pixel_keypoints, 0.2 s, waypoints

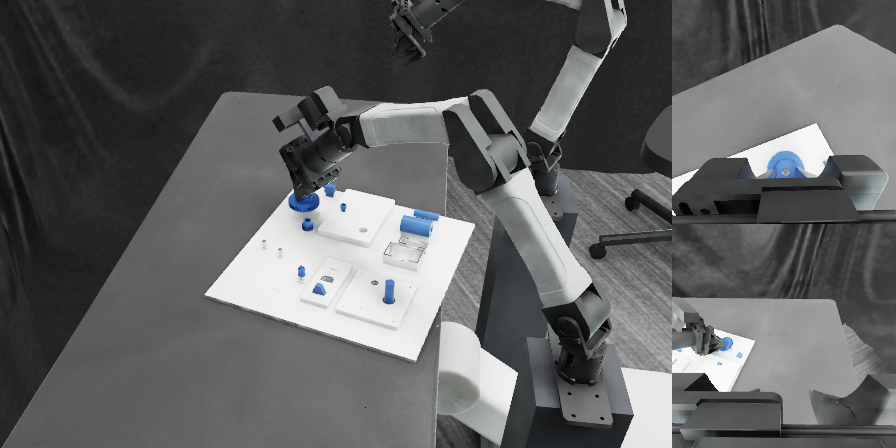R 130 -341 1440, -74 50 44, 10 -57 81, 74. L -61 -60 1353, -51 28 81, 68 -45 58, 30. Camera 829, 0 -80 -61

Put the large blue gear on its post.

R608204500 L499414457464438450457445462
